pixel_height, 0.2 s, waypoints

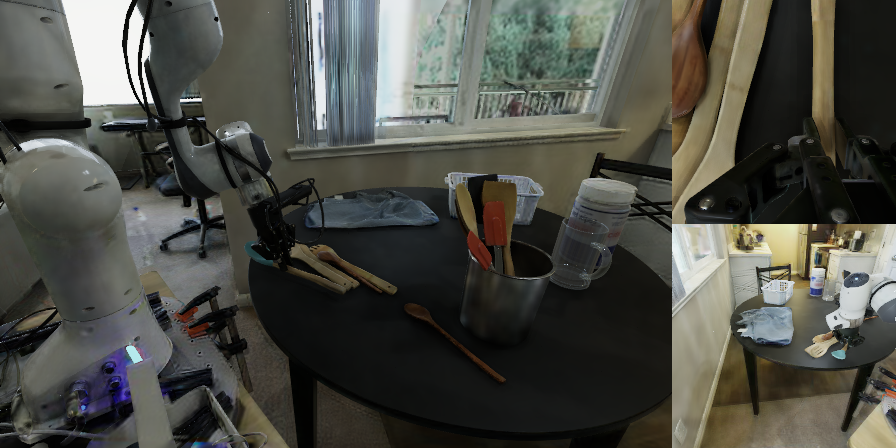R -133 441 683, 30 93 -19, -55 1 -84, 18. Camera 477, -1 44 90, 100 2 0

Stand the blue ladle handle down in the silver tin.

R291246105509505505482
